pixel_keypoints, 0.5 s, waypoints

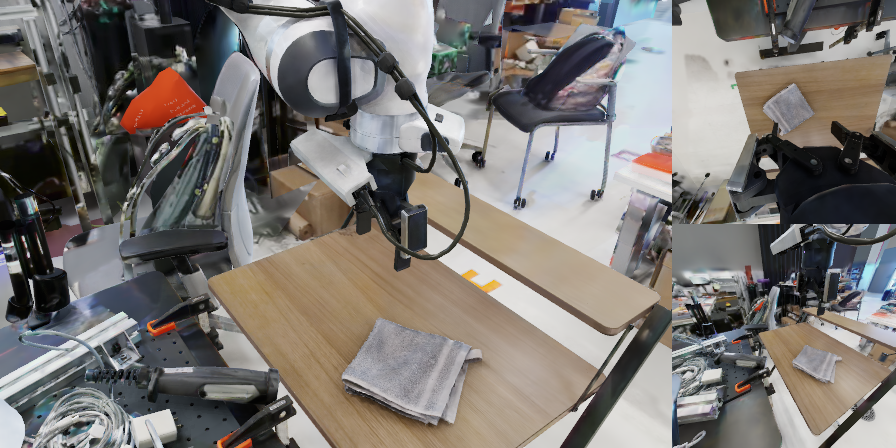R 63 37 737, 1 82 57, -52 -49 71, 90. Camera 686, 0 -85 -53

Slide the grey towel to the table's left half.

R579547666597670653553610640
